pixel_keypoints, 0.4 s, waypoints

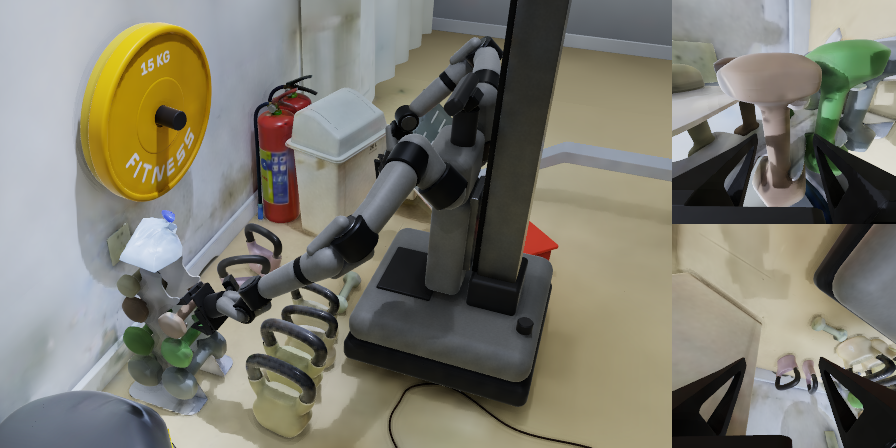R 146 -113 2150, -26 82 51, 14 56 -82, 89. L -365 220 1689, -78 26 57, 49 82 29, 69. Camera 1393, 0 -83 -56

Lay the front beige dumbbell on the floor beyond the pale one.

R558397500543432502550461498 L386617502362647501345612503
